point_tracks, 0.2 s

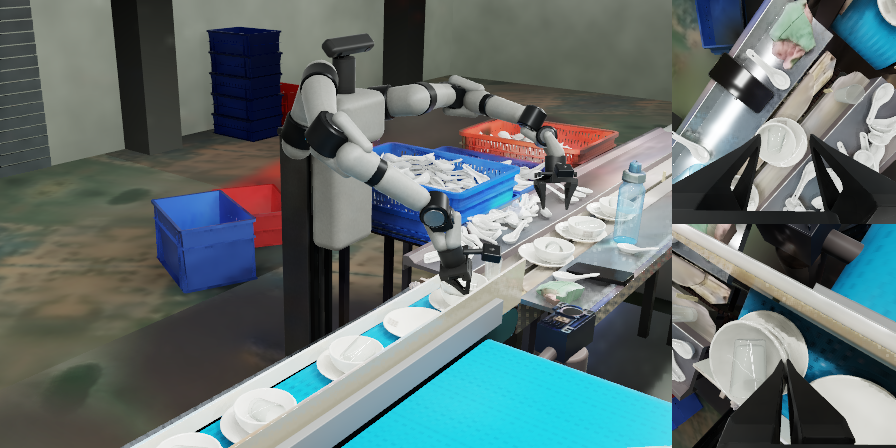R 303 155 1791, 36 79 50, -17 58 -80, 3. L 599 -50 2081, -1 100 1, -100 -1 3, 59. Base. Camera 835, 0 -94 -34
0: (450.1, 250.4, 1.732)
1: (465.1, 286.5, 1.801)
2: (464.7, 293.0, 1.782)
10: (555.5, 161.6, 2.080)
11: (540.5, 205.5, 2.082)
12: (569.8, 205.6, 2.080)
base: (0.000, 0.000, 0.000)

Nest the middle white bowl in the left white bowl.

0: (450.4, 250.6, 1.732)
1: (465.5, 287.2, 1.799)
2: (465.2, 292.7, 1.783)
10: (555.5, 161.6, 2.080)
11: (540.6, 205.5, 2.082)
12: (569.7, 205.6, 2.080)
